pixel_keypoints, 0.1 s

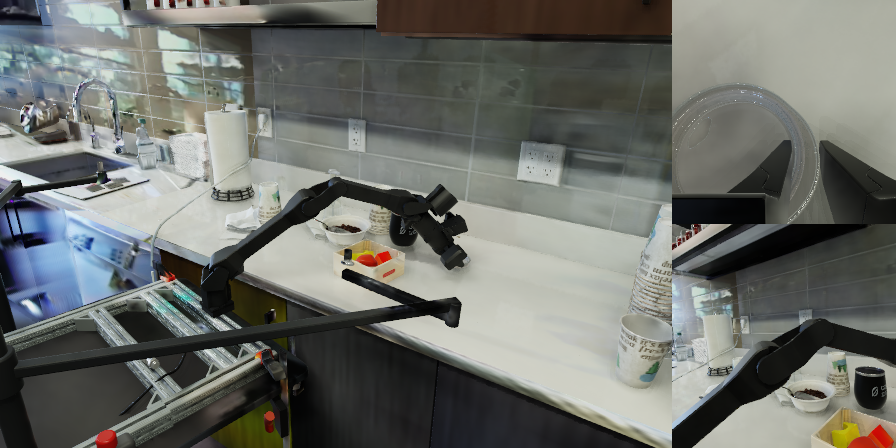R 336 105 1324, 67 65 37, 13 38 -92, 12. Camera 616, 0 -93 -38

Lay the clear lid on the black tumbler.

R596512498621551495624557501
